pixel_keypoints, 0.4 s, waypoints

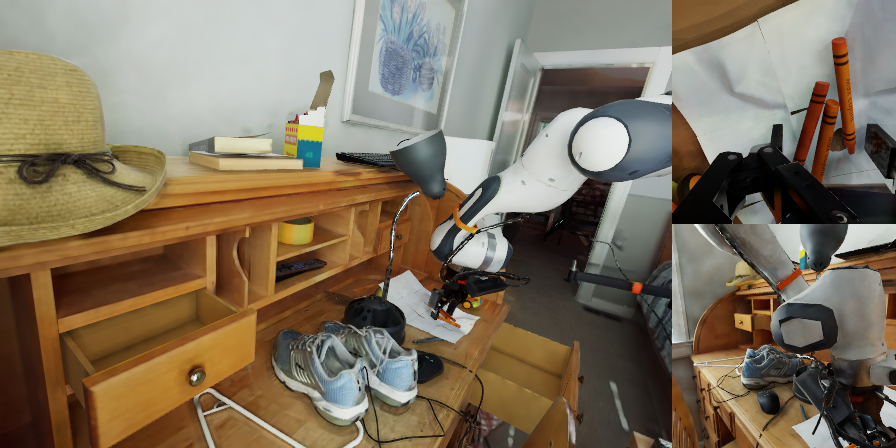R 318 271 979, -20 89 40, -86 4 -50, 64. Camera 669, 11 -96 -27

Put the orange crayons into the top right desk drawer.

R619585499609633483603635514
